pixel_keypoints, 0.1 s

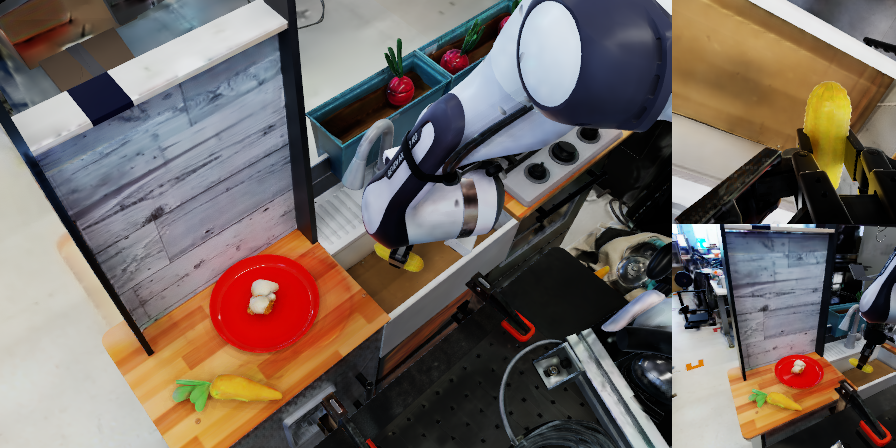R 111 54 1067, -13 58 81, -40 71 -57, 28. Camera 1038, 0 -57 -83

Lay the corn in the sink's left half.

R574502539561551529556563544
